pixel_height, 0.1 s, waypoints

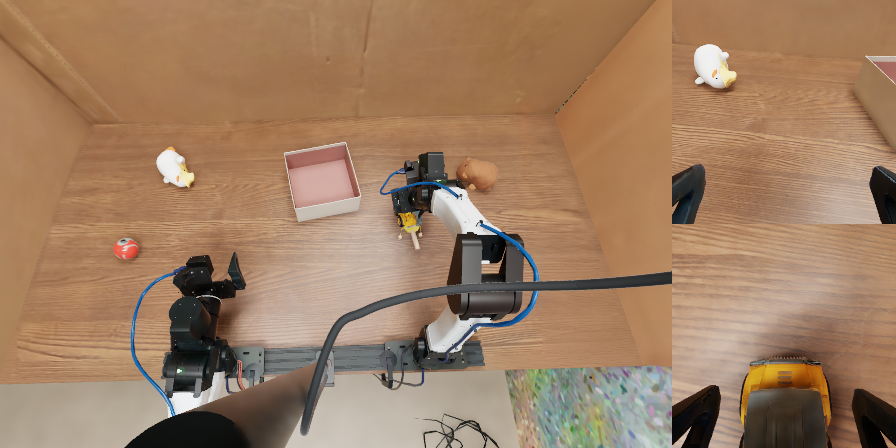R 216 830 417, -9 92 39, 98 0 21, 75. L -279 743 212, -9 29 95, 99 -6 11, 93. Camera 893, 1 92 38, 100 -1 0

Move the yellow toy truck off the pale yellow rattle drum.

R407202058499502499499 L215260150
